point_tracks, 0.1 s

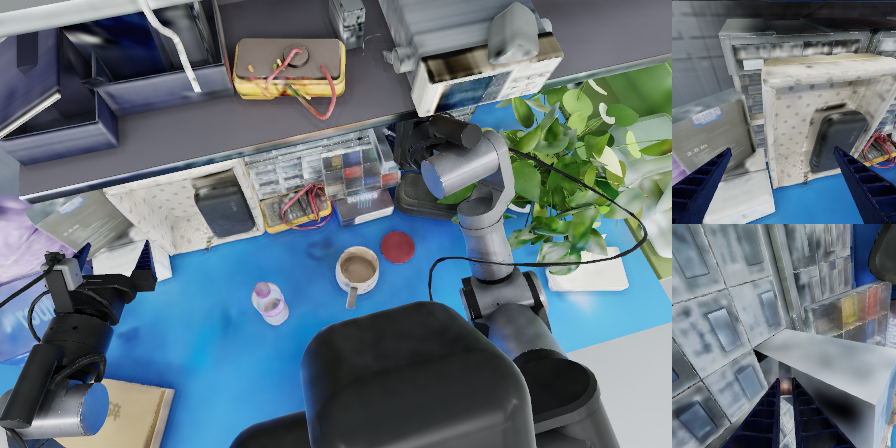R 113 -196 908, -25 -38 89, -4 92 38, 13. L -386 39 750, -2 -78 63, 100 -4 -1, 103. Camera 1021, 0 -39 -92
0: (412.0, 143.8, 0.801)
1: (389.8, 124.1, 0.902)
2: (388.5, 139.8, 0.915)
10: (94.0, 307.8, 0.675)
11: (151.5, 244.9, 0.749)
12: (82.0, 247.7, 0.751)

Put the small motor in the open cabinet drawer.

0: (411.5, 144.2, 0.802)
1: (390.0, 120.7, 0.900)
2: (388.2, 143.5, 0.918)
